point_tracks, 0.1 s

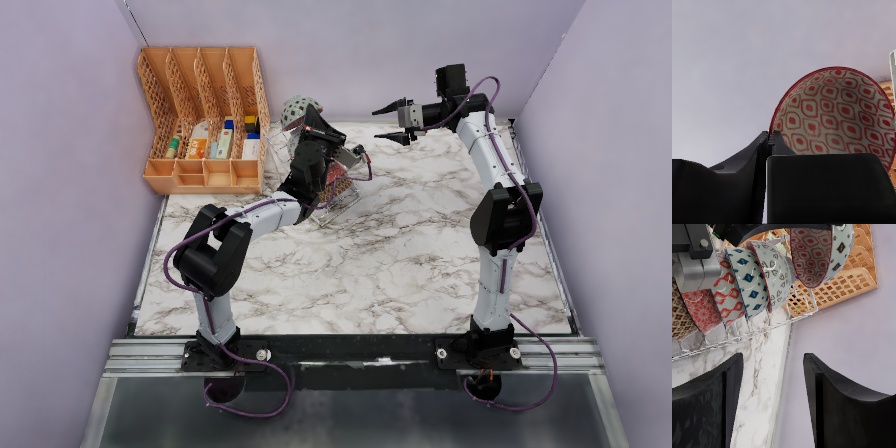R 102 -244 913, -97 10 21, -16 -94 -31, 50. L -55 -268 888, 16 -92 37, -28 32 91, 5. Camera 961, 0 -49 -87
0: (428.2, 116.3, 0.888)
1: (379.5, 138.5, 0.924)
2: (375.9, 109.3, 0.903)
10: (303.1, 153.7, 0.843)
11: (311.6, 113.9, 0.899)
12: (313.9, 107.7, 0.877)

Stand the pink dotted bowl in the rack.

0: (428.2, 116.3, 0.888)
1: (379.5, 138.6, 0.924)
2: (375.9, 109.3, 0.902)
10: (301.4, 149.9, 0.840)
11: (311.0, 107.2, 0.885)
12: (312.3, 102.3, 0.867)
